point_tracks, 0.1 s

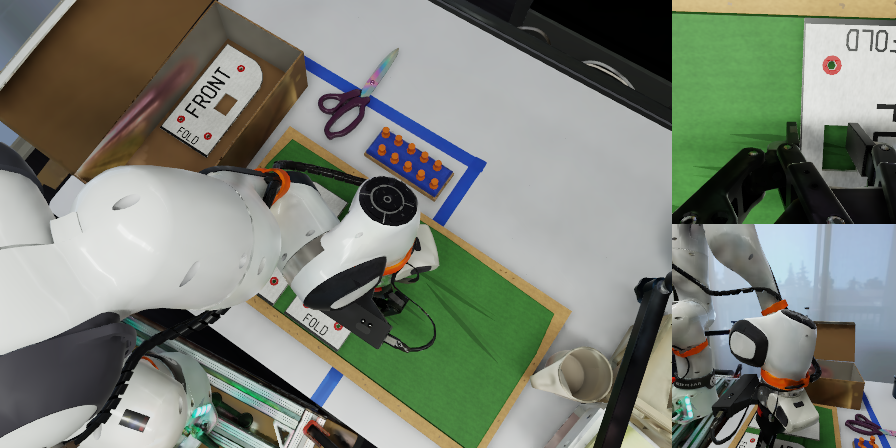R 41 125 999, -6 45 89, -82 -53 21, 41. Camera 1051, -5 -28 -96
0: (368.8, 272.4, 0.892)
1: (376.6, 310.3, 0.993)
2: (346.0, 289.7, 1.006)

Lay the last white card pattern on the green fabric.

0: (341.3, 230.6, 0.854)
1: (351.8, 272.2, 0.957)
2: (320.9, 251.2, 0.969)
